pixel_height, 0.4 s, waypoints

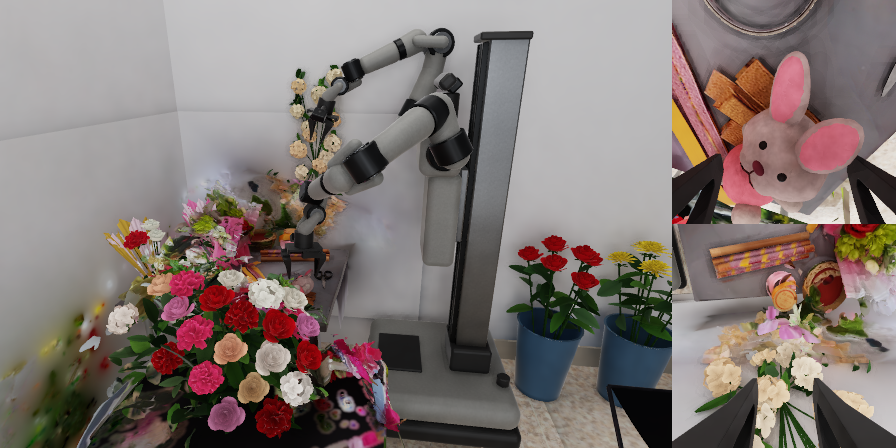R -66 204 1405, -29 96 4, -95 -29 13, 34. L -100 560 1096, -5 99 -9, 96 8 29, 77. Camera 631, 0 34 94, 100 0 0

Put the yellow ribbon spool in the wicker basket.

R317139427500500500501 L301259105518500504501
